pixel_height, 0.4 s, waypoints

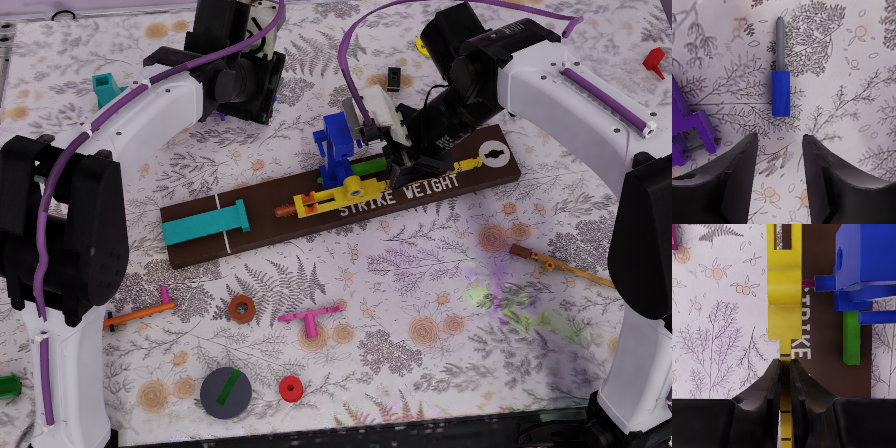R 68 708 393, -66 73 -18, -25 1 97, 8. L -126 763 551, 23 78 58, 93 0 -36, 32. Camera 813, -1 91 42, 100 1 0

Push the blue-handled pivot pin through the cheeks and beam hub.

R391178110501499503492 L258103048500498501501
